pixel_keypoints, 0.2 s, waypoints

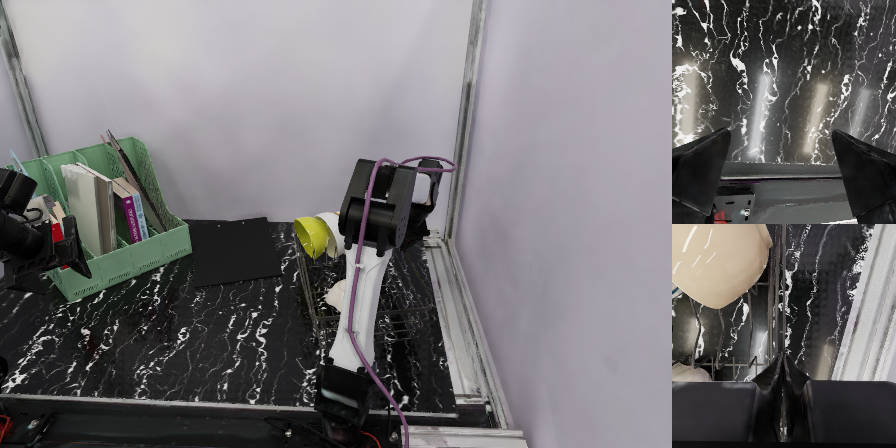R 159 47 1181, -12 32 94, 98 -9 16, 3. L -526 105 948, 16 41 90, 94 -34 -1, 92. Camera 732, 0 -88 -48

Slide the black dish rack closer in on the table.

R577519458559544461566543461 L184549500
